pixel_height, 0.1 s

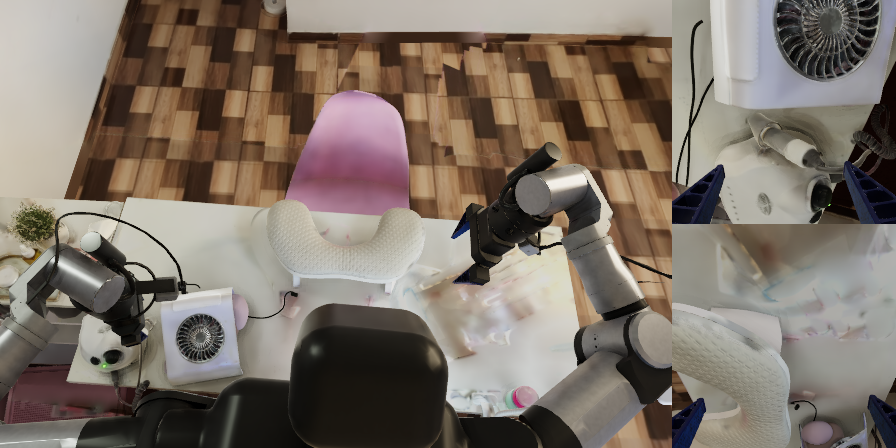R 273 940 447, -29 96 0, -9 -3 -100, 103. L -379 1011 338, 8 99 11, 25 8 -96, 79. Camera 1191, 2 87 49, 100 -2 0

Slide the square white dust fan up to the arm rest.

R457258251500500500500 L149323145520508504501
